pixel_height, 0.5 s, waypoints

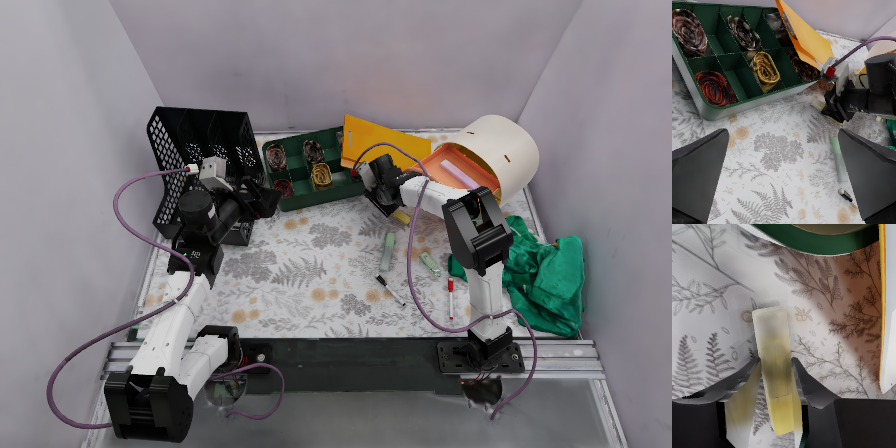R 135 934 624, -12 86 50, 70 -28 66, 25. L -187 697 505, 39 18 90, 83 -49 -26, 90. Camera 955, -2 86 52, 100 2 0

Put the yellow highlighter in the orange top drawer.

R387209065493506496475 L262193258500500500501
